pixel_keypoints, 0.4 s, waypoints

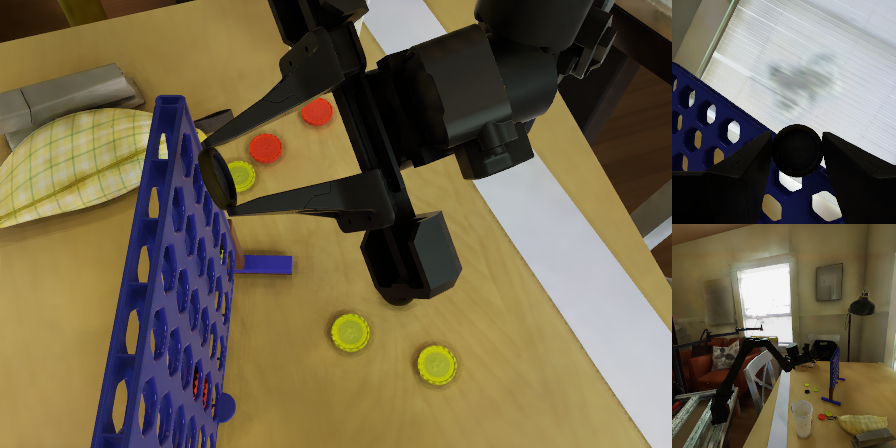R -48 -25 321, -85 35 -40, -35 -93 -8, 29. Camera 532, 0 -46 -89

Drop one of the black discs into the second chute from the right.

R586330497409483487378354488
